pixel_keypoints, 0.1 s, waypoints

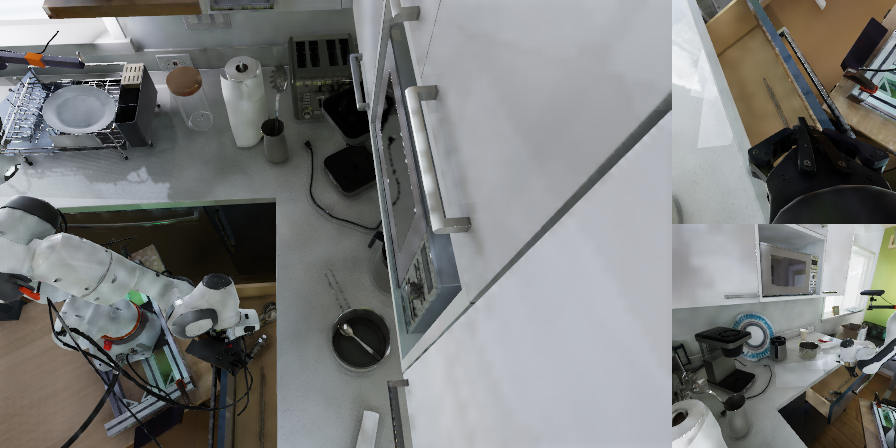R -294 429 1263, 1 84 54, -89 -24 39, 0. Camera 1315, 1 -46 -89

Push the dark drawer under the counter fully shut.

R386687488393727495388721496
